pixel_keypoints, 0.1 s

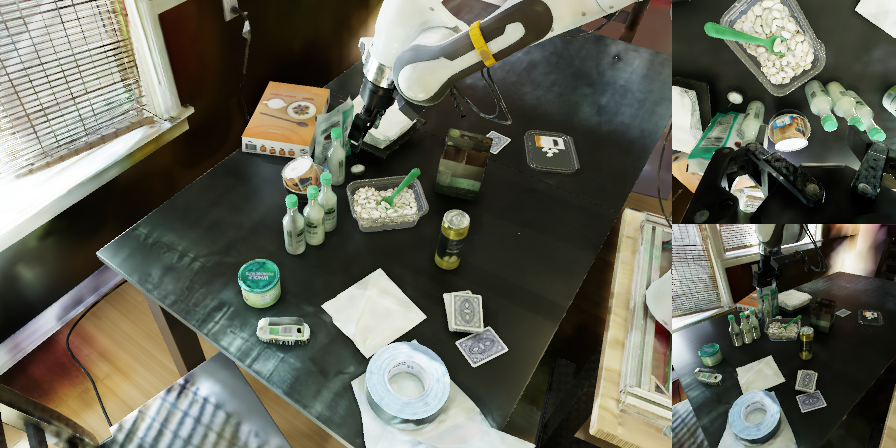R 60 -185 1139, -19 60 78, -48 63 -61, 88. Camera 955, 0 -68 -73

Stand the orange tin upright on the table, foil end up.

R521315517517354516495395519
